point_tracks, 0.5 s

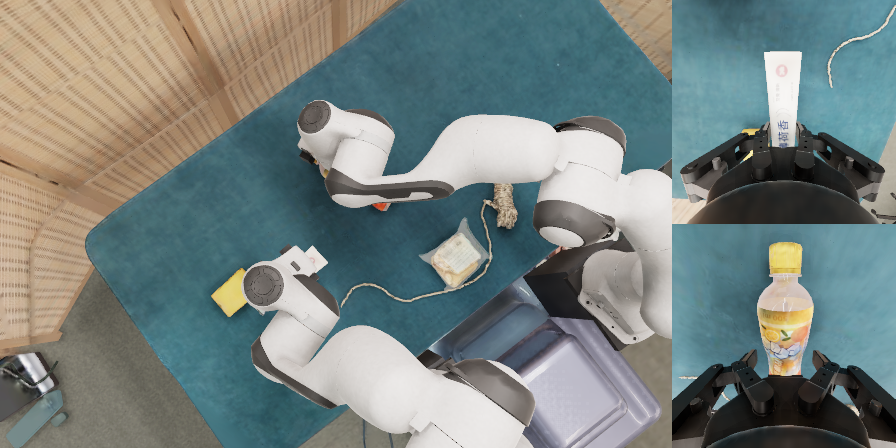R 49 -106 1420, 27 29 92, 52 -84 11, 85. L -119 142 1326, 1 12 99, 68 73 -9, 38. Camera 1444, 0 -12 -99
0: (343.4, 159.6, 1.309)
1: (345.1, 197.9, 1.414)
2: (368.3, 160.6, 1.425)
10: (276.4, 287.5, 1.207)
11: (290.8, 298.2, 1.323)
12: (273.3, 278.7, 1.329)

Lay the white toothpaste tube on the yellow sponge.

0: (344.8, 161.3, 1.319)
1: (346.2, 198.9, 1.424)
2: (369.3, 161.8, 1.435)
10: (243.1, 289.9, 1.210)
11: (254.9, 294.1, 1.328)
12: (248.9, 287.3, 1.330)
